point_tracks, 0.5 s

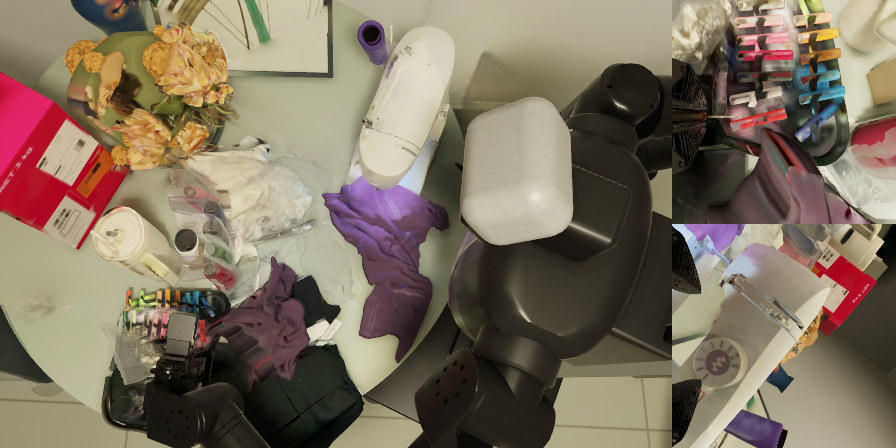R 265 -160 1123, -96 -27 10, 20 -89 -41, 67. L -305 281 1135, -8 -2 100, 98 17 8, 8. Camera 1258, 0 -28 -96
0: (519.1, 162.2, 1.111)
1: (456.2, 166.9, 1.141)
2: (468.6, 127.8, 1.105)
10: (180.1, 373.5, 1.016)
11: (199.0, 357.7, 1.137)
12: (185.5, 355.6, 1.134)

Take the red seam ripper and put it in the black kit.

0: (519.0, 158.2, 1.107)
1: (455.7, 161.6, 1.139)
2: (469.0, 122.8, 1.098)
10: (176.8, 375.1, 1.020)
11: (193.9, 359.8, 1.141)
12: (184.5, 358.2, 1.139)
